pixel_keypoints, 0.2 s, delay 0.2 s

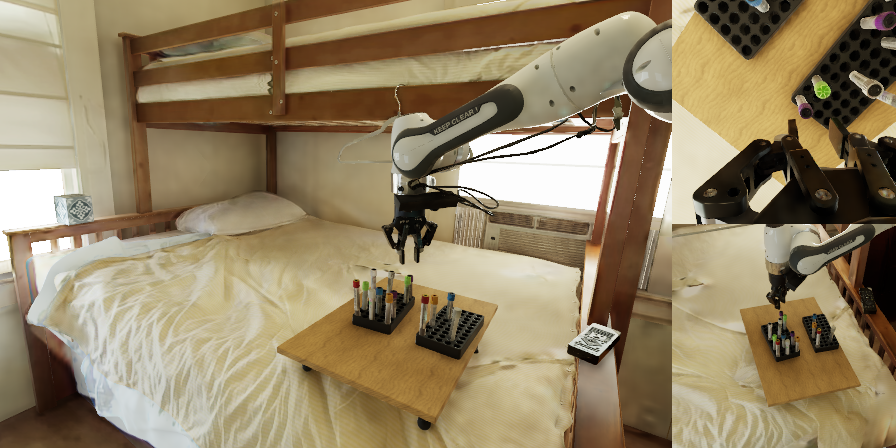R 185 86 912, 5 97 25, -99 8 -14, 35. Camera 617, 3 -98 -22

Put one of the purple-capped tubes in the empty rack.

R574509510582575510564578511
